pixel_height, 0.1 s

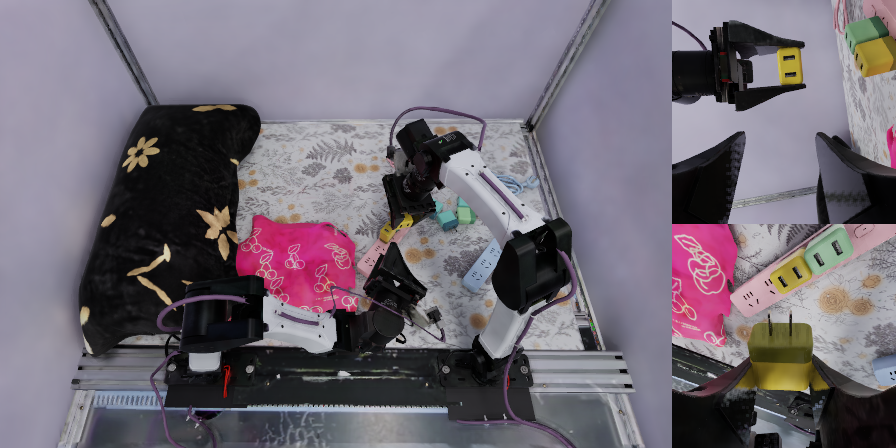R 134 792 476, -26 96 14, 93 21 29, 41. L 98 771 379, 43 9 90, -26 96 3, 61. Camera 952, -2 86 51, 100 2 0

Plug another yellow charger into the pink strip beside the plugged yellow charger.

R400217177504503503459 L391254182500500501501
